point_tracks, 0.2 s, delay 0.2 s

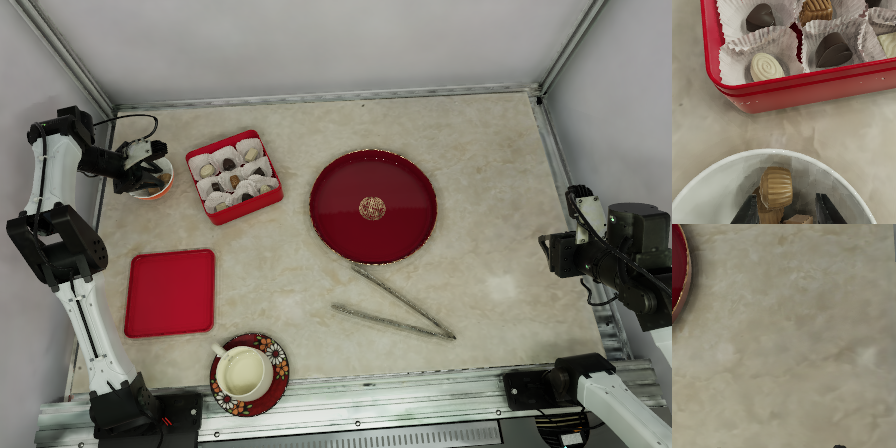R 399 28 771, -10 -26 96, 99 -14 7, 43. L -415 -110 994, 59 16 79, 27 89 -38, 30. Camera 927, 0 -40 -92
0: (603.7, 262.4, 0.656)
1: (540.2, 242.1, 0.769)
2: (573.8, 237.2, 0.773)
10: (104.9, 162.6, 0.900)
11: (158.7, 185.8, 0.985)
12: (156.4, 167.8, 1.004)

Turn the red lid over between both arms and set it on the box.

0: (603.6, 262.4, 0.656)
1: (540.1, 242.2, 0.769)
2: (573.7, 237.3, 0.773)
10: (92.8, 153.4, 0.835)
11: (150.4, 176.2, 0.928)
12: (147.5, 156.4, 0.941)
